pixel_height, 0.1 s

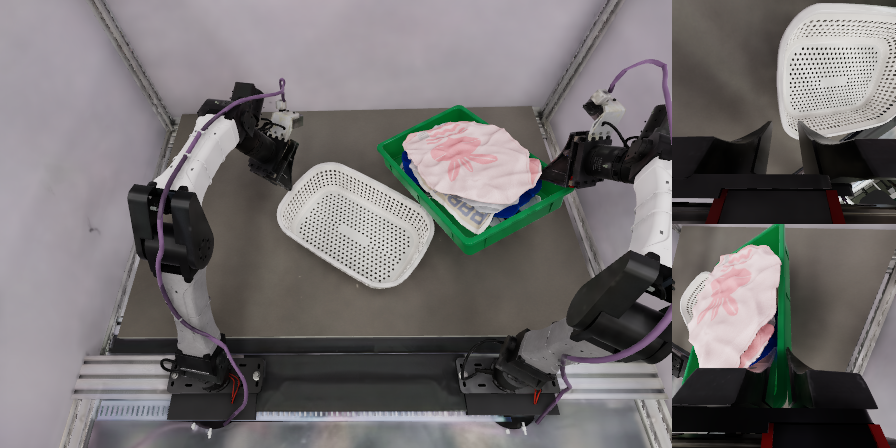R 404 623 462, -42 60 68, 91 28 31, 13. L -154 722 526, 42 89 20, 79 -25 -56, 40. Camera 860, -3 87 49, 100 4 0

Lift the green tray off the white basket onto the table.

R553168218504511498487 L282181139500500500499
